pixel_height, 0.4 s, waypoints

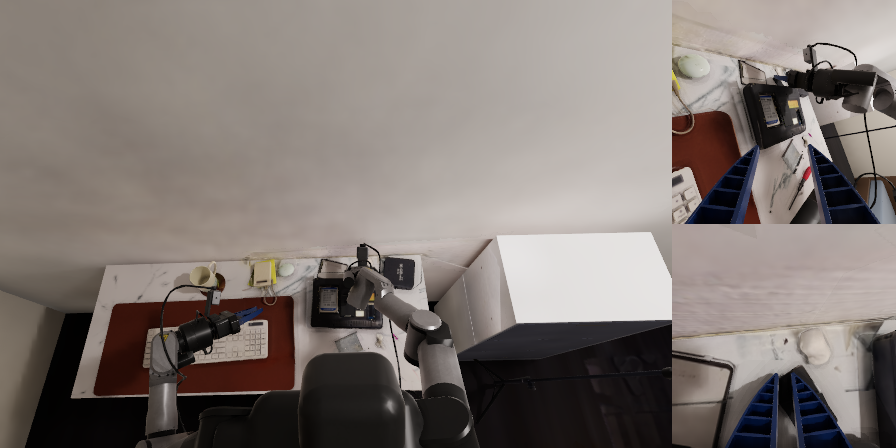R 75 1350 491, 2 84 54, 100 0 -4, 12. L -271 1151 281, 80 38 46, 54 -79 -29, 46. Camera 1366, -1 89 45, 100 2 0

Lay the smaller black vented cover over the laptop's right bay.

R359269012503502500499 L256311214500500500499
